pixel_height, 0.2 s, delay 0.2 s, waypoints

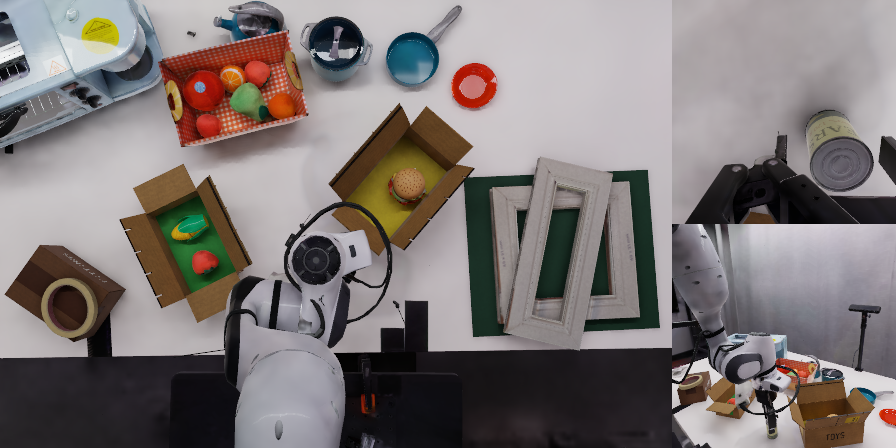R -12 1110 -7, 1 100 0, -86 1 52, 70. Camera 1165, 2 100 6, 100 -2 0

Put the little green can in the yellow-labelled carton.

R322254047500496501460
